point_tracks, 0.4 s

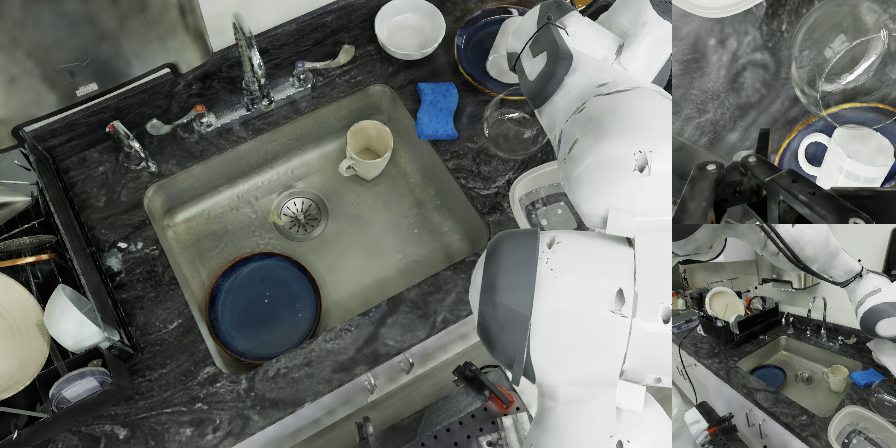R 373 -222 1023, -3 9 100, -95 -30 0, 88. Camera 999, 0 -38 -92
0: (589.5, 66.9, 0.903)
1: (588.6, 101.5, 1.023)
2: (527.3, 82.2, 1.023)

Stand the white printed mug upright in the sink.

0: (535.9, 12.9, 0.951)
1: (554.1, 48.2, 1.061)
2: (495.0, 27.9, 1.077)
